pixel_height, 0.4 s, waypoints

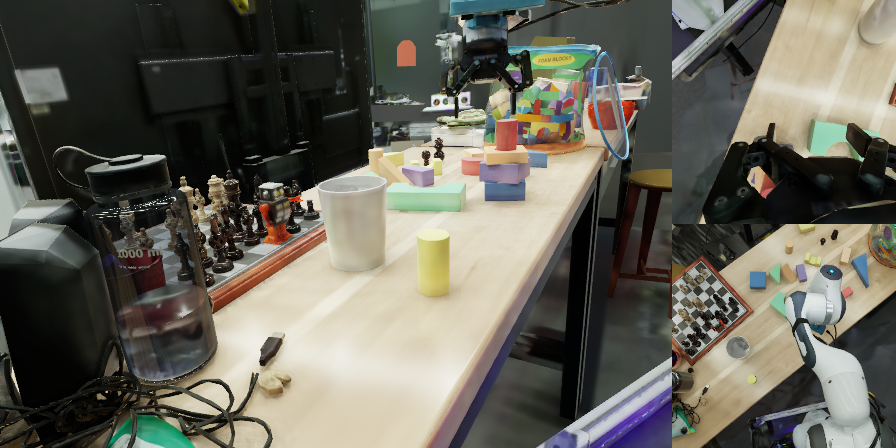R 248 91 762, -9 95 -28, -97 -2 24, 88. Camera 263, -3 32 95, 99 11 0

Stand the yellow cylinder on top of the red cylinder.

R464143156518502494500
